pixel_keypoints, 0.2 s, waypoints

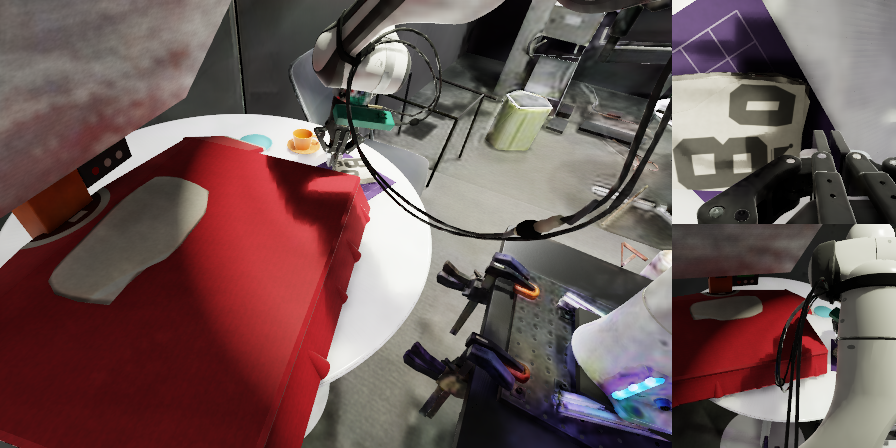R -11 -162 862, -26 73 63, -93 -2 -36, 4. Camera 526, 10 -72 -69

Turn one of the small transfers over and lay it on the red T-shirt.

R508346510501411511490409507
